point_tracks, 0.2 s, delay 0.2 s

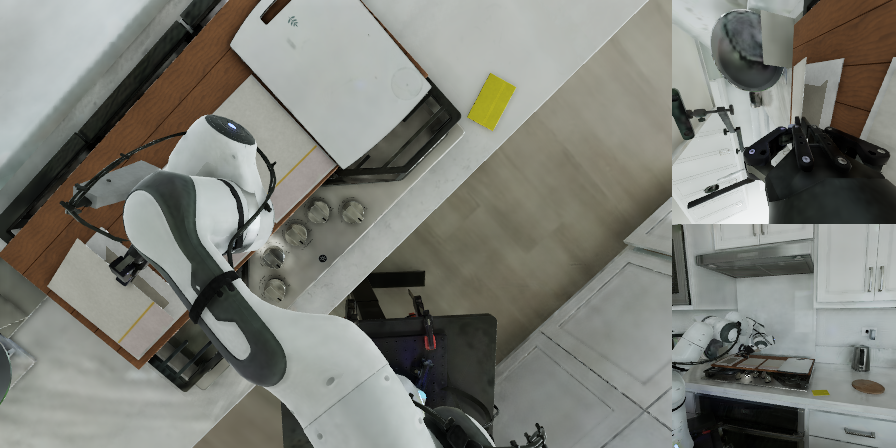R -356 89 646, -65 62 44, 21 -41 89, 5. Camera 759, 4 16 -99
0: (158.1, 233.5, 0.593)
1: (121.4, 280.2, 0.635)
2: (131.8, 272.4, 0.657)

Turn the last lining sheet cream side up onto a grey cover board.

0: (158.1, 233.5, 0.593)
1: (108.5, 289.9, 0.610)
2: (142.8, 264.1, 0.683)
